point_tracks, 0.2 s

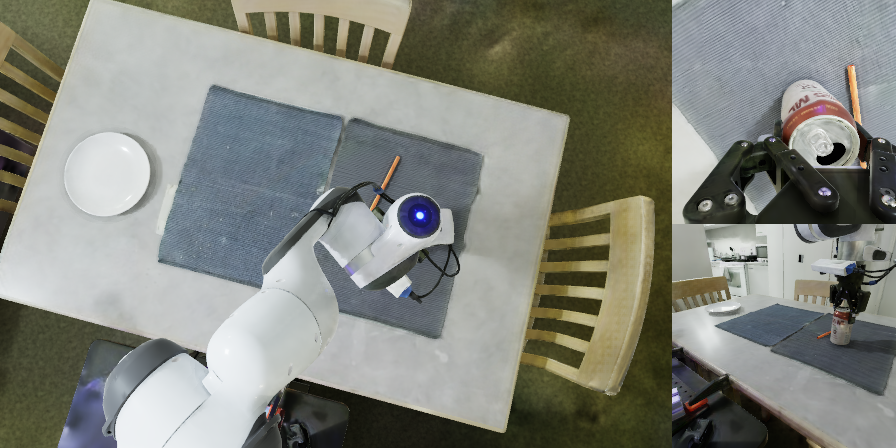R 121 33 1167, -2 14 99, -73 -67 8, 65. Camera 1253, 1 -15 -99
0: (400.3, 232.4, 1.048)
1: (407.7, 253.0, 1.164)
2: (378.2, 226.1, 1.171)

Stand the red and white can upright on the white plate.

0: (402.3, 230.6, 1.010)
1: (409.8, 252.0, 1.125)
2: (379.5, 224.4, 1.132)
